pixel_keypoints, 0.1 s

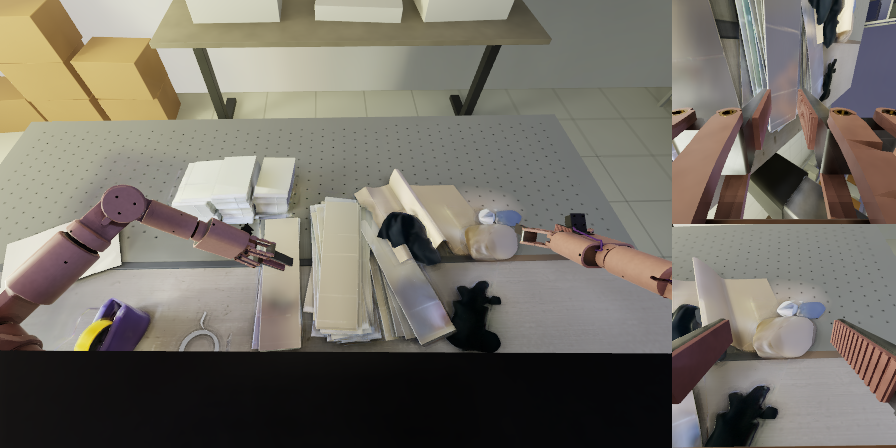R 445 9 712, -3 -24 97, 100 1 3, 81. L -122 89 734, 76 39 52, 65 -39 -65, 24. Base. Head 0 57. Camera 807, 0 -55 -84

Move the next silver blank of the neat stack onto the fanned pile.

R739529500676505500721506500 L385530463442552463430563470 B500500501 E500500
